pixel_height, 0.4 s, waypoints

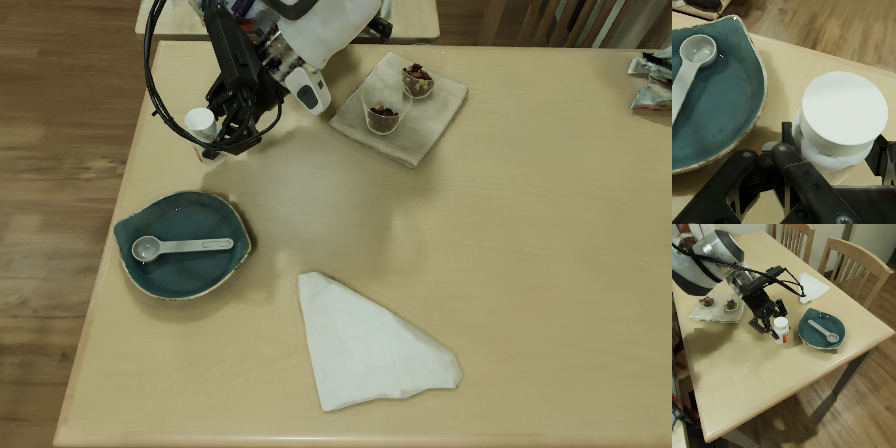R -195 559 427, -72 64 -27, -35 0 94, 51. Camera 641, 2 89 45, 100 -2 0

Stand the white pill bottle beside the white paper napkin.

R295187082500494500460
